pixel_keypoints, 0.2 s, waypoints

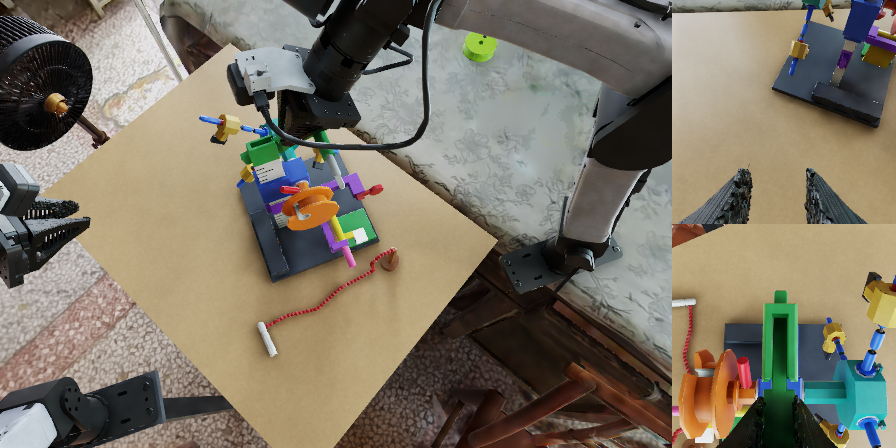R -59 -111 519, -50 49 71, -36 -87 34, 14. L -324 -9 515, 58 -29 76, 70 66 -28, 29. Camera 709, -2 -37 -93

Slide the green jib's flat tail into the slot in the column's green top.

R512253514456378489448352486 L127539500251511498228468501
